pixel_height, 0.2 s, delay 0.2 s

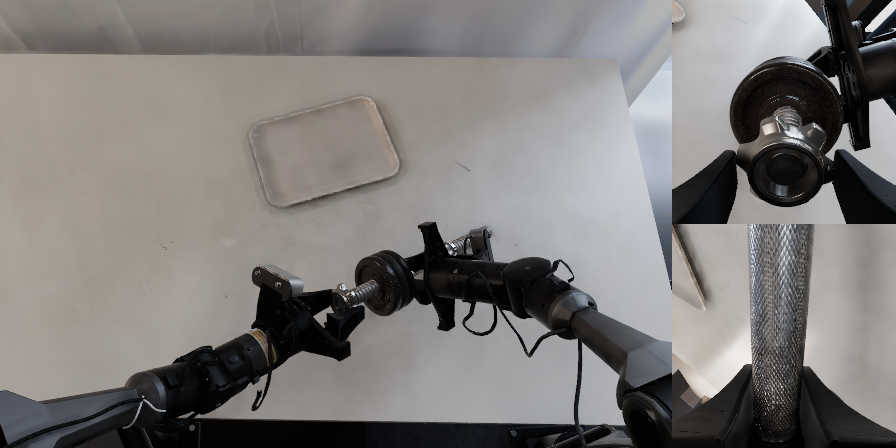R 99 823 281, -65 69 32, 21 56 -80, 24. L 1 768 212, 73 46 50, 68 -51 -53, 55. Camera 930, -1 91 41, 100 1 0

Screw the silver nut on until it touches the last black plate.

R402271111500500502476 L343305164601559568495
